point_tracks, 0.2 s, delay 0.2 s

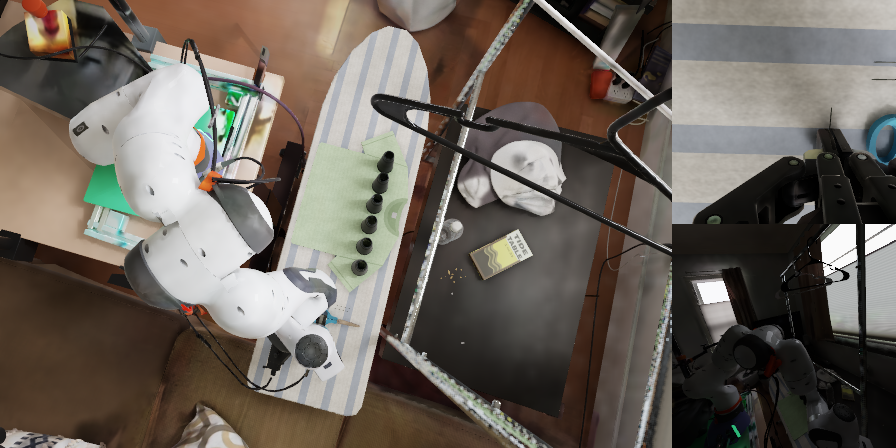R -51 311 1248, -1 16 99, 24 -96 15, 1. Camera 1425, 0 -16 -99
0: (316.0, 339.8, 1.129)
1: (316.7, 339.2, 1.246)
2: (318.6, 331.8, 1.249)

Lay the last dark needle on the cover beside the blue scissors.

0: (316.2, 339.4, 1.126)
1: (317.0, 338.5, 1.243)
2: (318.8, 331.3, 1.246)
